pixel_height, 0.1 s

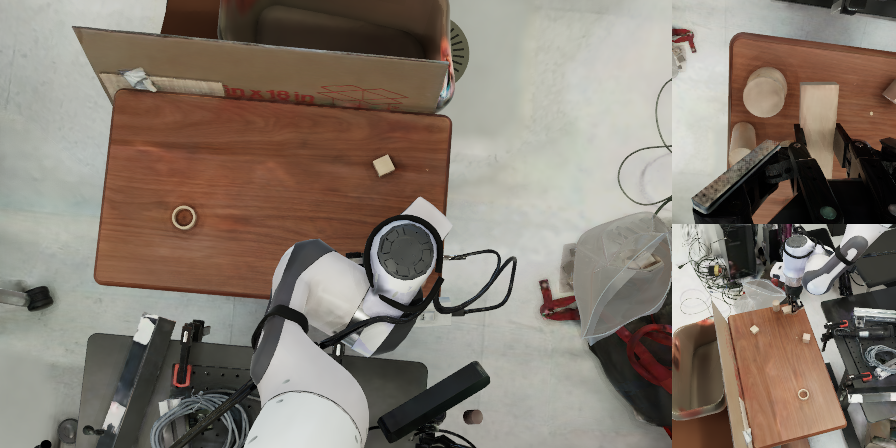R 81 1314 75, 0 100 2, -100 0 -6, 29. Camera 1411, 0 99 10, 100 0 0

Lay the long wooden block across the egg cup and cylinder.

R403257098500519500472
